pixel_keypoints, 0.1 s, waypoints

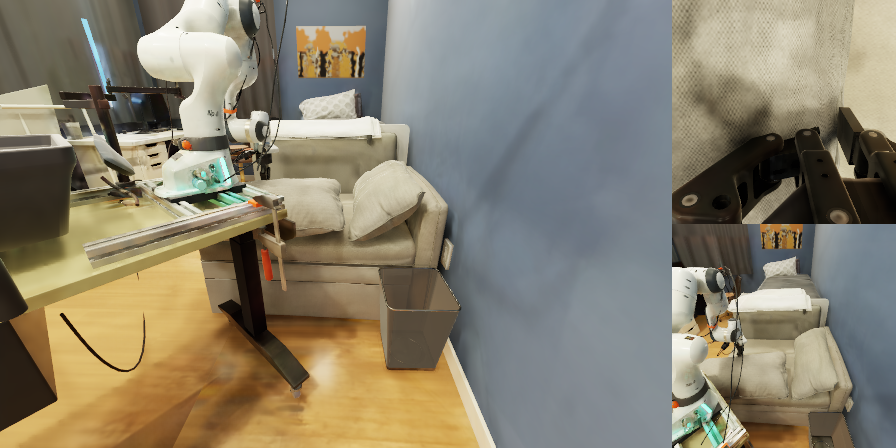R -349 -190 1345, -1 92 39, -4 -39 92, 21. Camera 991, 0 -92 -40

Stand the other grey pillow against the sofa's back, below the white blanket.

R429407500431444507431442493
